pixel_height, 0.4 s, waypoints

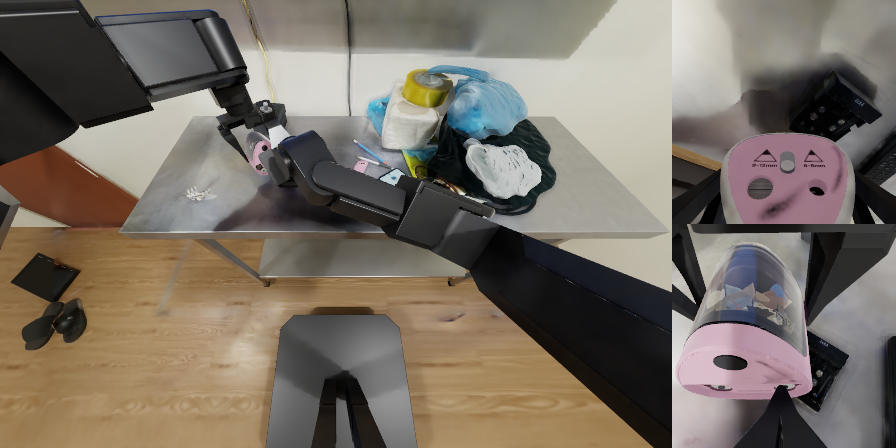R -132 319 352, -46 65 60, 80 1 60, 0. L -188 316 394, 16 96 -21, 79 0 61, 76. Base. Camera 423, 0 87 50, 100 0 0

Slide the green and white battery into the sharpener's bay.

R292161125509496502540 L259152099501499500478 B500500499
